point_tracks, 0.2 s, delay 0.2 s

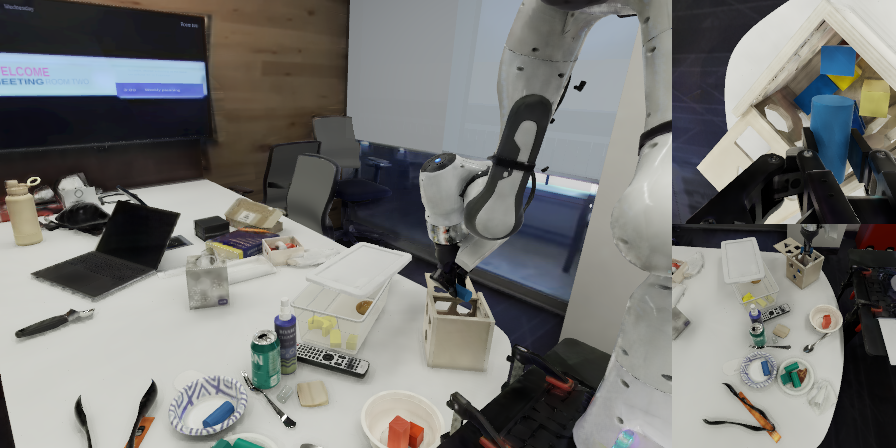R 292 155 967, 27 80 53, -77 51 -38, 28. Camera 649, 2 -94 -33
0: (451.3, 250.2, 0.904)
1: (464.0, 283.1, 0.976)
2: (451.0, 294.5, 0.958)

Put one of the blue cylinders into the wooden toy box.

0: (453.8, 269.6, 0.934)
1: (462.4, 303.4, 1.001)
2: (457.1, 308.2, 0.993)
